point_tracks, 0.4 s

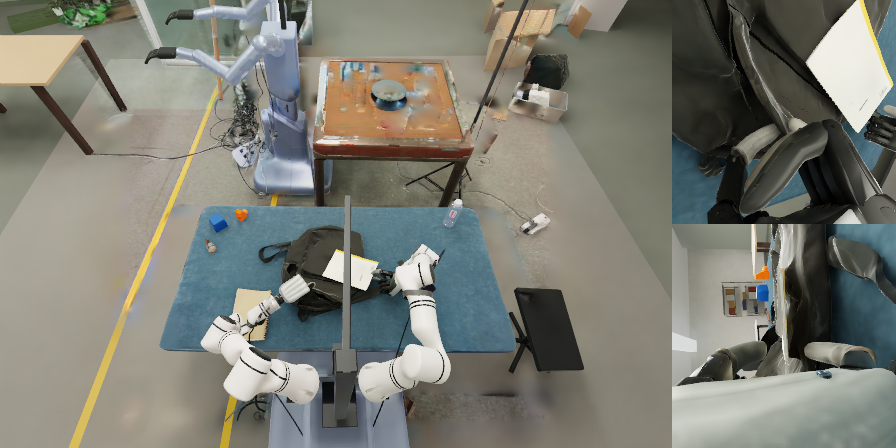R 157 220 1455, -88 -24 40, 17 63 76, 33, tips 5 99 121, -4 130 139, -16 83 83, -30 82 72, -46 85 63. L -115 259 1408, 55 25 79, 73 -60 -32, 6, tips 15 95 113, 38 111 138, 36 81 84, 45 81 67, 59 83 57. Camera 1399, 0 -57 -82
0: (399.7, 284.4, 1.407)
1: (372.2, 272.3, 1.435)
2: (373.4, 278.7, 1.475)
3: (0.005, 0.099, 0.121)
4: (-0.004, 0.130, 0.139)
5: (-0.016, 0.083, 0.083)
6: (-0.030, 0.082, 0.072)
7: (-0.046, 0.085, 0.063)
10: (288.8, 283.3, 1.313)
11: (310.3, 284.8, 1.404)
12: (305.8, 288.3, 1.413)
13: (0.015, 0.095, 0.113)
14: (0.038, 0.111, 0.138)
15: (0.036, 0.081, 0.084)
16: (0.045, 0.081, 0.067)
17: (0.059, 0.083, 0.057)

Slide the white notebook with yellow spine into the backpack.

0: (394.5, 283.0, 1.418)
1: (367.1, 270.7, 1.443)
2: (368.6, 278.1, 1.489)
3: (0.006, 0.099, 0.121)
10: (288.8, 283.3, 1.313)
11: (309.8, 285.2, 1.405)
12: (306.4, 287.9, 1.412)
13: (0.015, 0.095, 0.114)
